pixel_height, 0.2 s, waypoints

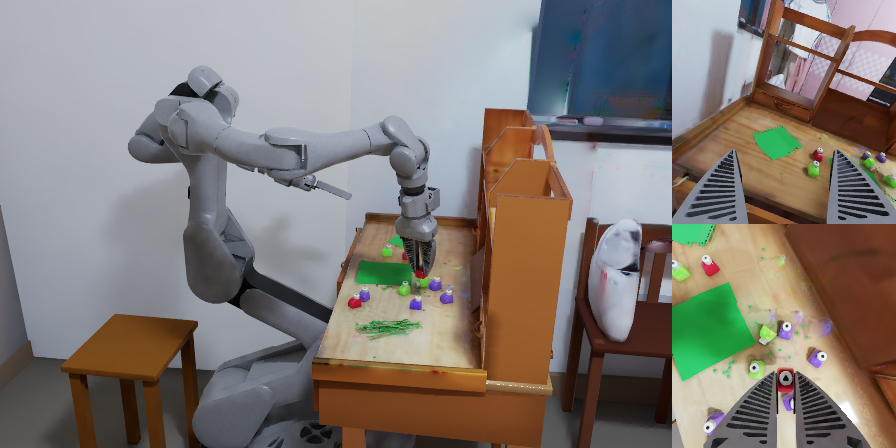R 222 707 1596, 15 97 22, 82 0 -57, 21. L 37 647 2029, 92 37 -10, 2 -31 -95, 119. Camera 795, 0 34 94, 100 0 0

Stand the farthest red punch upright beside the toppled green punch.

R425260085499487500495 L348196148500500500499
